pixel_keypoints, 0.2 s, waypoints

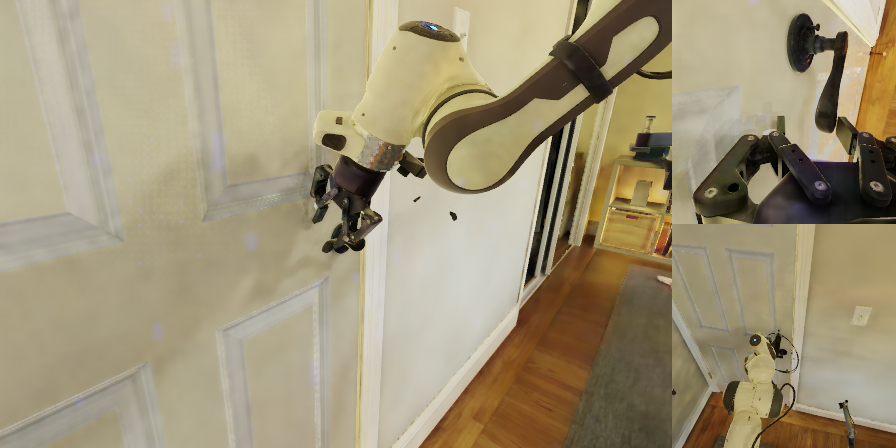R -12 10 627, -35 67 65, 63 69 -36, 57. Camera 374, 0 -95 -31

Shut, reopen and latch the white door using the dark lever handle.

R545381397497443427540506396
